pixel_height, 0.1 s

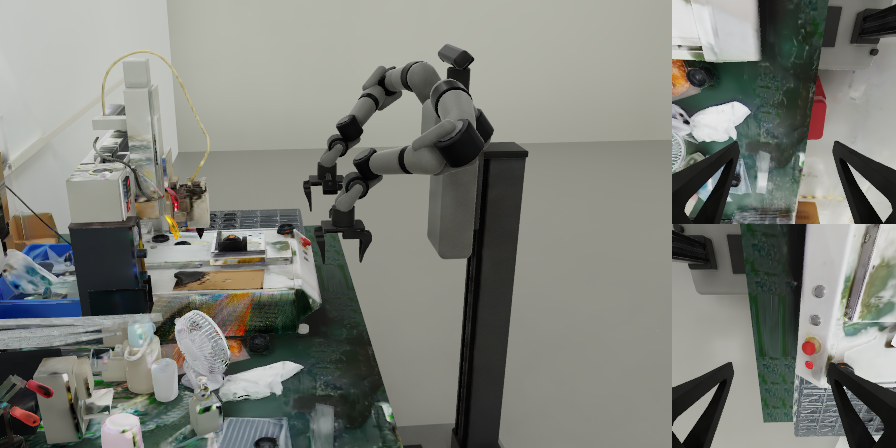R -28 671 1983, -2 100 0, -99 -2 -11, 89. L 15 682 1620, -2 100 -2, 99 2 14, 89. Camera 933, 0 34 94, 100 0 0

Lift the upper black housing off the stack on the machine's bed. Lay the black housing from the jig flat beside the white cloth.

R325207262500500500480 L339257252499504501460
